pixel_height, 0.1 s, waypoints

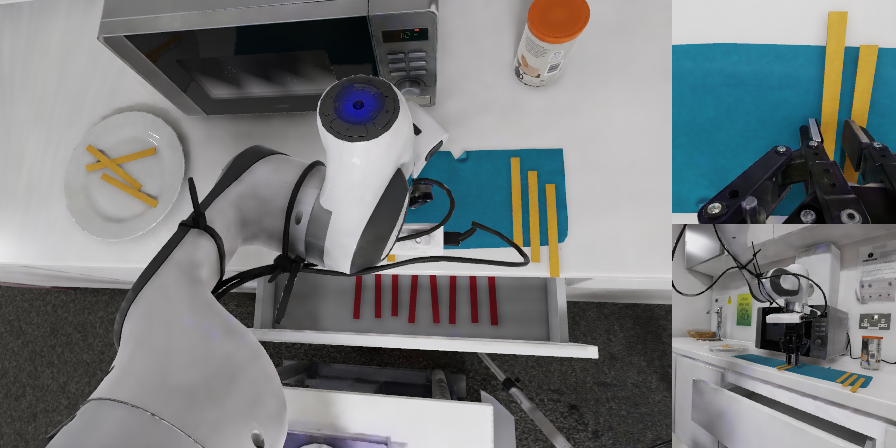R -54 693 181, 0 100 0, -100 0 4, 24. Camera 714, -19 96 22, 98 20 0

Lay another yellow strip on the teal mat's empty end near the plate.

R385204036500500500499
